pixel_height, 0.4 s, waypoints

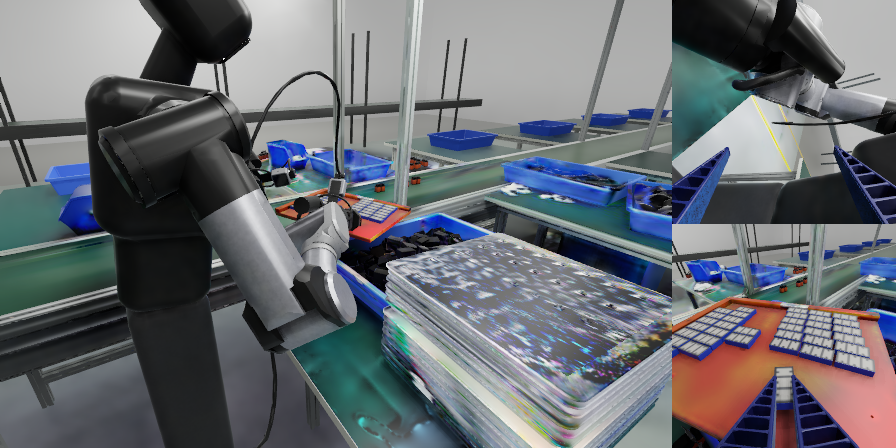R 28 379 928, 23 23 95, 97 1 -24, 17. L -155 300 719, 53 27 -80, -15 -90 -40, 103. Camera 556, 0 40 92, 100 0 0

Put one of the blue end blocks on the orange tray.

R346217171500499500486 L267219256500500500500
